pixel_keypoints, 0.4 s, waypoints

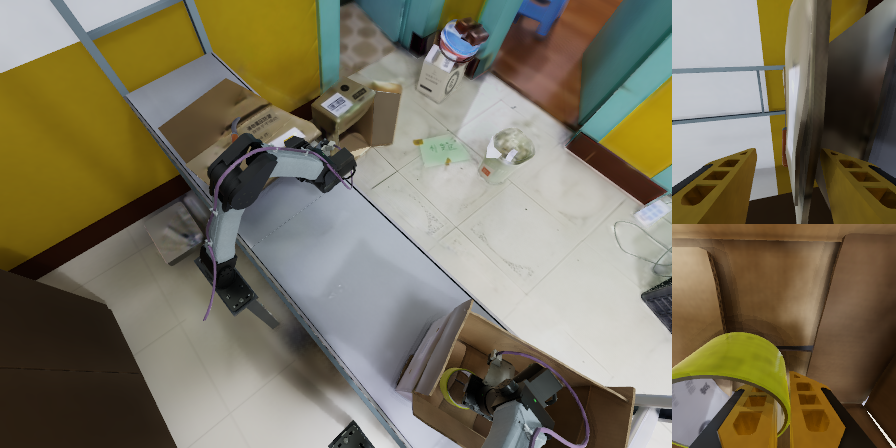R 332 409 770, 5 38 92, 87 44 -23, 7. L -138 -222 979, -62 -61 50, 10 56 82, 59. Camera 914, 0 -44 -90

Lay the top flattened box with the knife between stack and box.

R653766514627759507635765510 L478423503458407507452375500
